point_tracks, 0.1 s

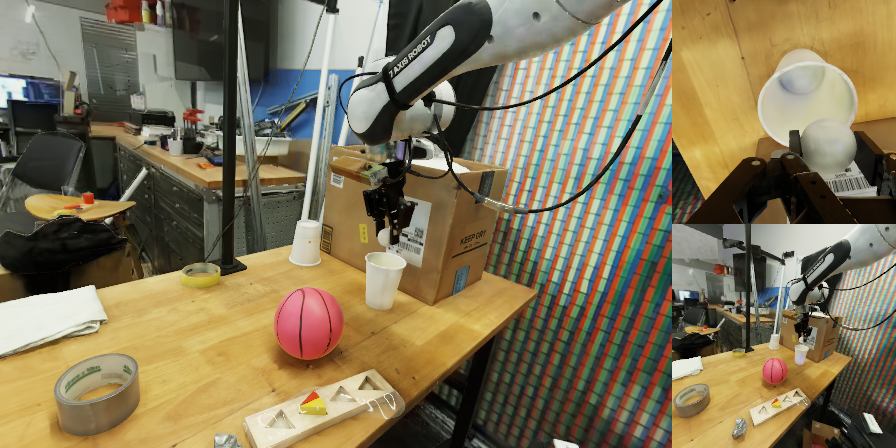R 110 26 768, 4 93 37, -53 -29 79, 39. Camera 404, 10 -95 -30
0: (387.7, 181.7, 0.723)
1: (396.3, 240.6, 0.744)
2: (378.5, 231.8, 0.791)

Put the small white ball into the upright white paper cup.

0: (388.9, 182.2, 0.727)
1: (397.3, 240.5, 0.750)
2: (379.5, 231.4, 0.797)
